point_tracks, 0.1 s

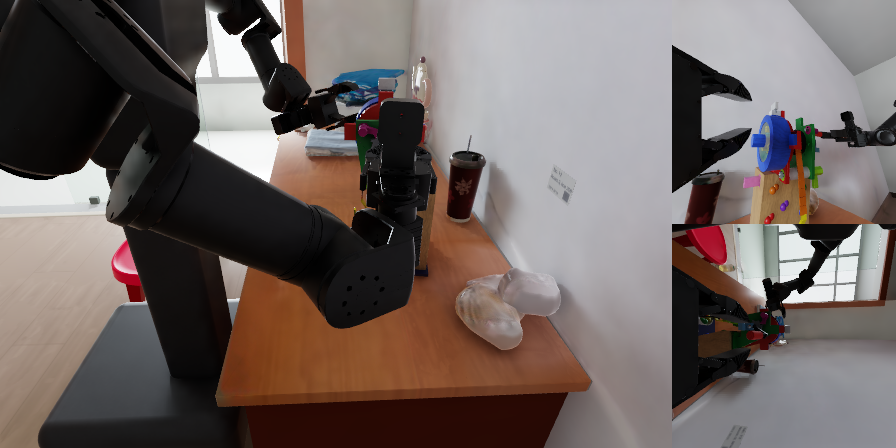R 98 -112 638, 13 -50 86, 99 5 -12, 46. L 50 -286 928, 68 3 -73, 29 91 31, 48. Camera 552, -1 -86 -51
0: (397.8, 185.3, 0.535)
1: (376.8, 153.7, 0.642)
2: (418.2, 154.8, 0.634)
10: (323.6, 110.5, 1.015)
11: (361.6, 115.6, 0.938)
12: (353.5, 86.2, 0.917)

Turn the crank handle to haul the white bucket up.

0: (397.8, 185.3, 0.535)
1: (377.1, 153.6, 0.642)
2: (417.9, 154.7, 0.634)
10: (314.6, 109.7, 1.013)
11: (353.2, 121.1, 0.947)
12: (352.1, 90.4, 0.931)
